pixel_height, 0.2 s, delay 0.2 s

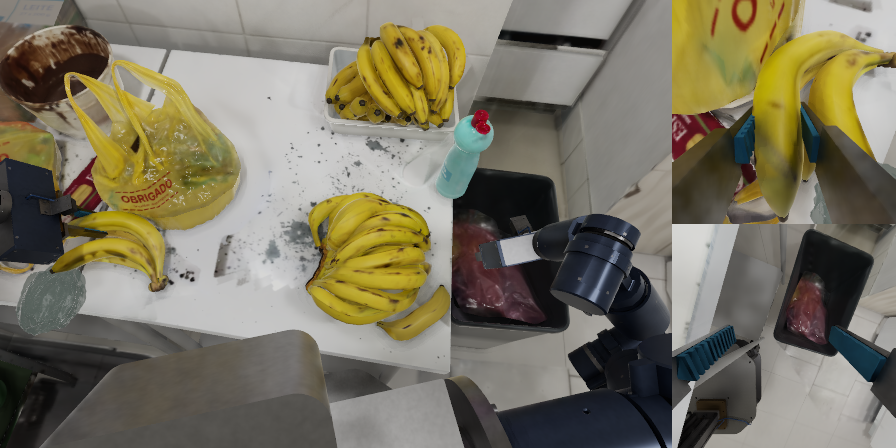R 319 798 328, -6 95 31, 98 -1 21, 92. L -438 753 361, 45 86 23, 34 7 -94, 31. Camera 818, 0 90 43, 100 0 0

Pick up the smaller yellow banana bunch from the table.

R505251019500500500499 L096224069500500500494
